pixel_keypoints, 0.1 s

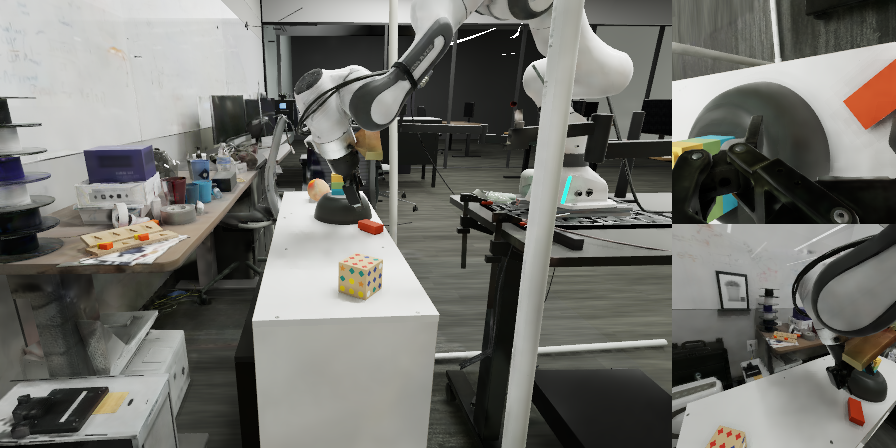R 65 -68 1026, 36 65 67, -1 72 -69, 88. Camera 321, 1 -96 -30

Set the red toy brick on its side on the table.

R504412493518446491528480490
